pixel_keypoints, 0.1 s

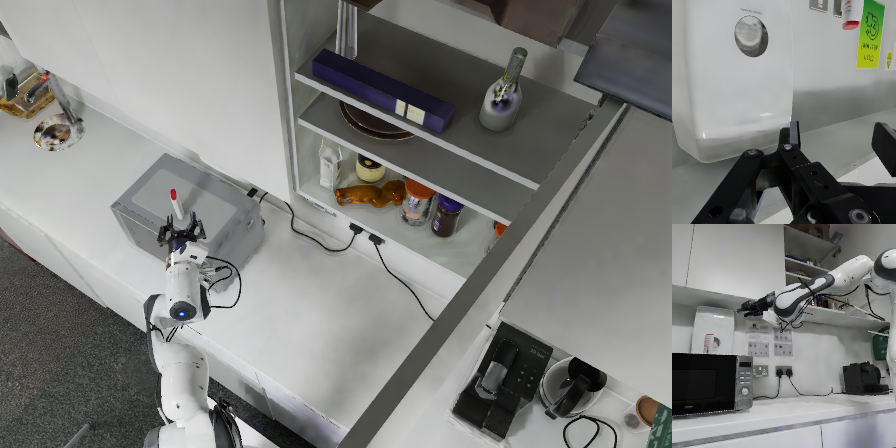R -461 -24 1651, -19 -75 64, -98 17 -9, 59. Camera 1862, 1 -53 -85

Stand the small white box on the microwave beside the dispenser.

R358538468378490472348492474
